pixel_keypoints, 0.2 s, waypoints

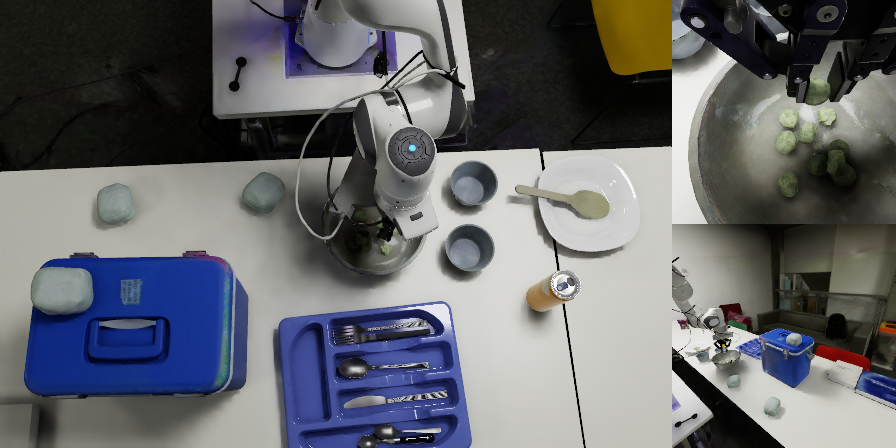R 108 -4 1184, 0 30 96, -36 89 -28, 23. Camera 1248, -1 -28 -96

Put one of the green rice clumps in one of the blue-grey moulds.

R558458499556473499550502500
